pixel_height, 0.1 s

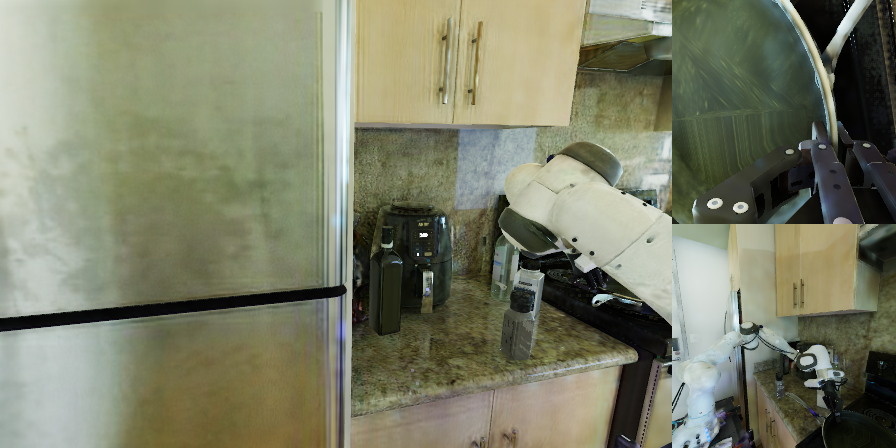R 799 439 1010, 50 86 -3, -86 50 2, 9. Camera 530, 0 22 98, 100 0 0

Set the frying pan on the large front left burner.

R605296085499502498491
